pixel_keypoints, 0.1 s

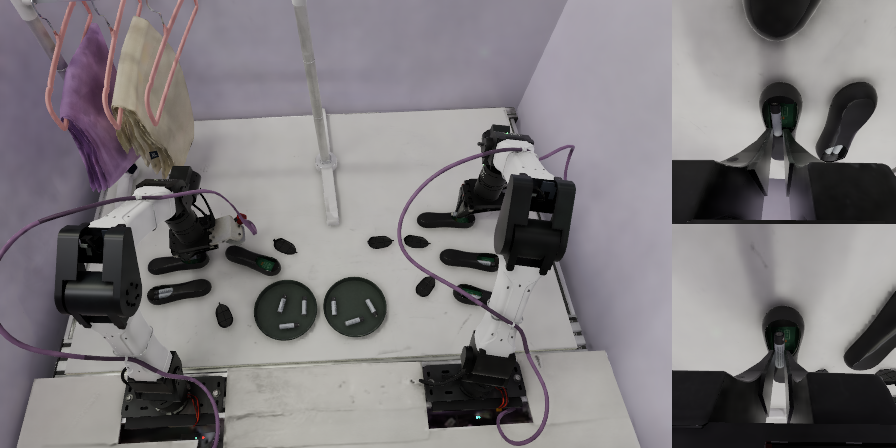R 311 -29 1088, 4 50 87, 0 87 -50, 9. L -345 70 1039, 5 49 87, 19 85 -49, 13. Camera 967, -1 -50 -86

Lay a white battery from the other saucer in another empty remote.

R637441499625471503627494496 L335509503354552505354539500
